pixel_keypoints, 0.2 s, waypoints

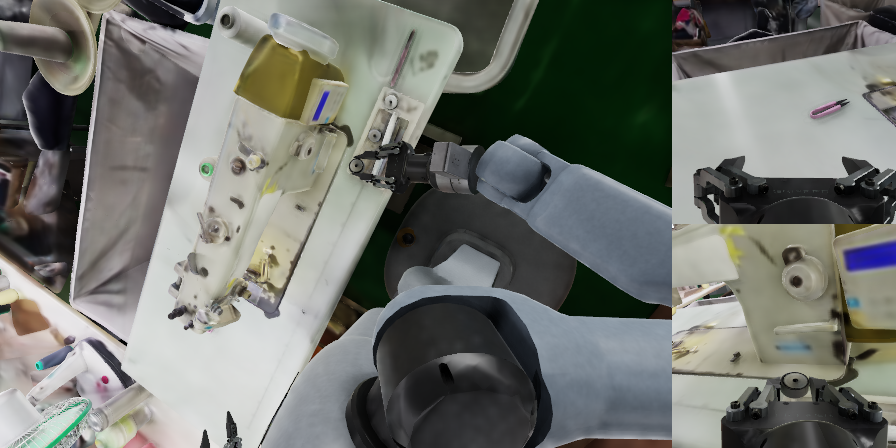R 42 -114 731, -73 -13 67, 17 -99 -1, 31. L -293 479 902, -30 -71 63, 67 -63 -39, 103. Camera 743, -36 18 -91

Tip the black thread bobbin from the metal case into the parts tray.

R573417506519428501524401510
